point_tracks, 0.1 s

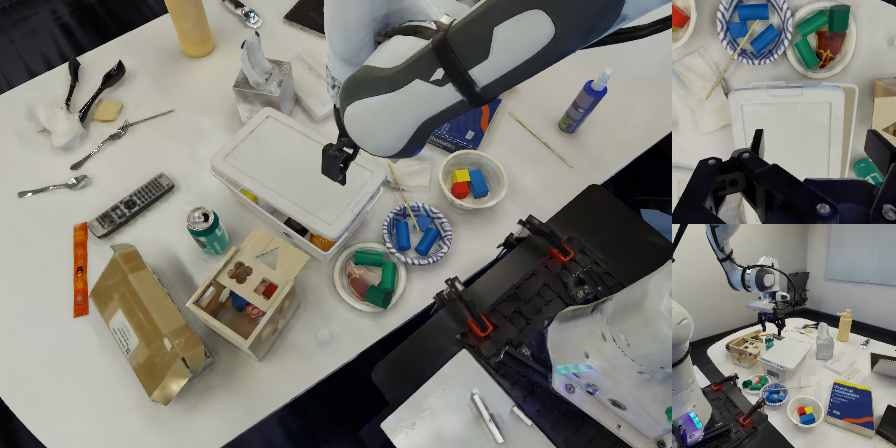R 35 -100 726, 2 45 89, -61 71 -35, 88. Camera 896, 0 -45 -89
0: (359.3, 114.5, 0.619)
1: (375.9, 142.1, 0.745)
2: (337.3, 185.6, 0.707)

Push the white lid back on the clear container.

0: (352.5, 117.9, 0.620)
1: (369.4, 145.2, 0.746)
2: (330.1, 188.2, 0.708)
